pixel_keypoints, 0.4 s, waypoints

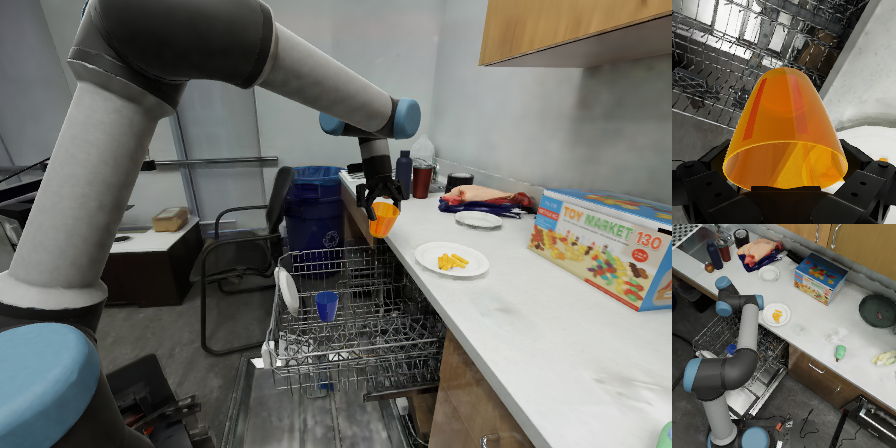R 131 -21 732, 17 98 7, 87 -18 46, 72. Camera 1234, -1 -93 -36

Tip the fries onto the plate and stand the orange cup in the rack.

R539423514539491521554486496
